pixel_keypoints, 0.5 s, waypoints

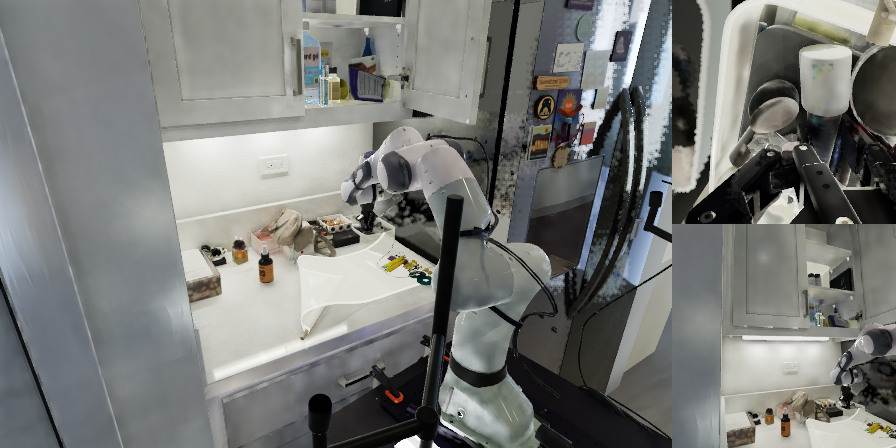R 133 12 1622, 3 73 68, -70 50 -51, 29. Camera 678, 0 -92 -39

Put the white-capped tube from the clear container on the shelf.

R533471503535504499532508507
